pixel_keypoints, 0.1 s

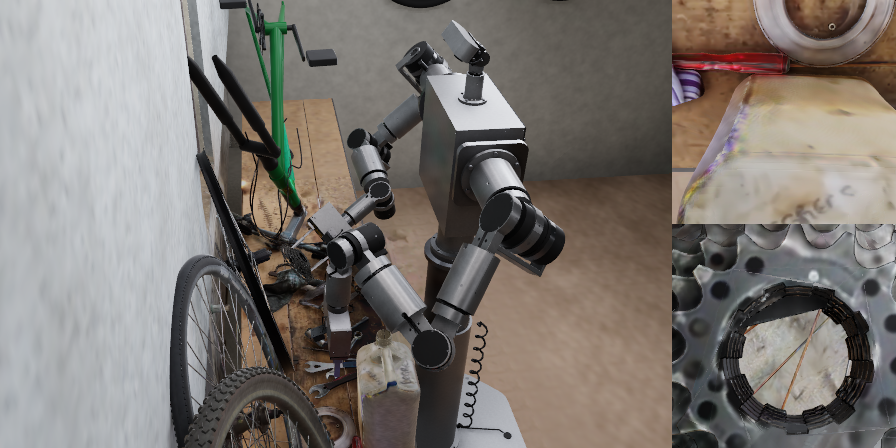R -87 90 1950, -74 63 -25, -64 -77 -2, 73. L -3 296 1566, -4 82 57, -11 -57 81, 78. Camera 1432, 0 -83 -56

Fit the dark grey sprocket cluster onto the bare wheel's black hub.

R503503489475551482464527480 L501639500497676500501723500
